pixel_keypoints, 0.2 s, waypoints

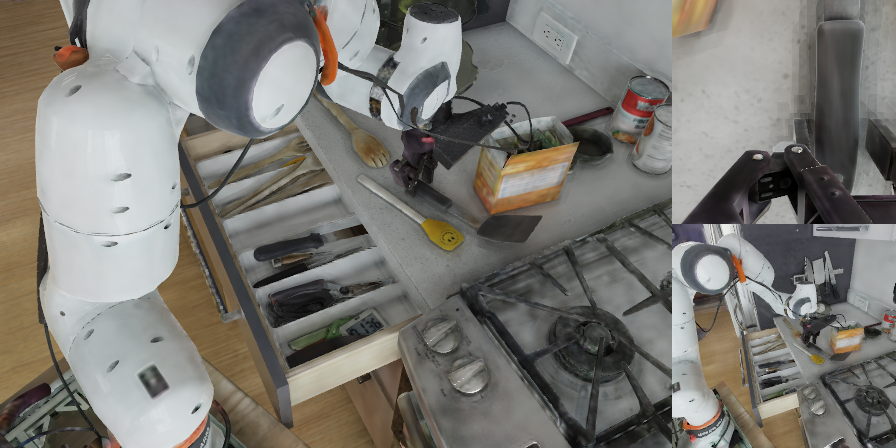R 152 -74 1057, 6 63 78, -71 57 -41, 40. Camera 762, 1 -66 -75

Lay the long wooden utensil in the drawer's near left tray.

R587356488593419488573443490
